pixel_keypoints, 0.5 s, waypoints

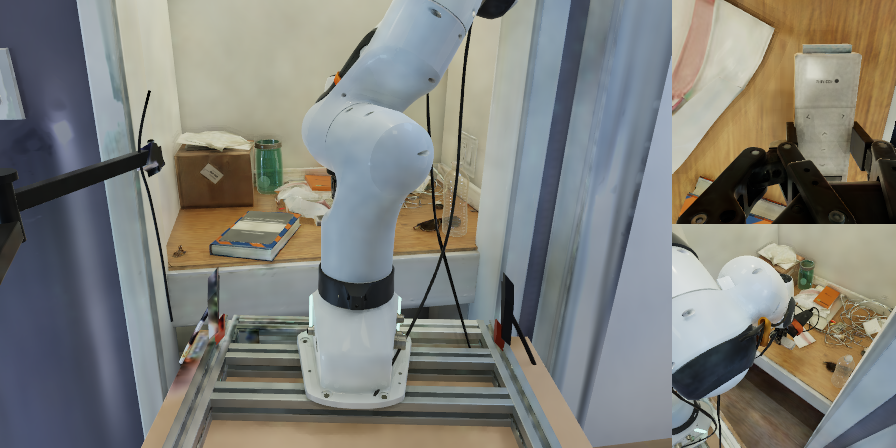R 13 -18 1253, -1 93 36, 21 35 -91, 44. Camera 506, 0 -93 -36

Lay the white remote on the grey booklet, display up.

R478416497480483483476487513
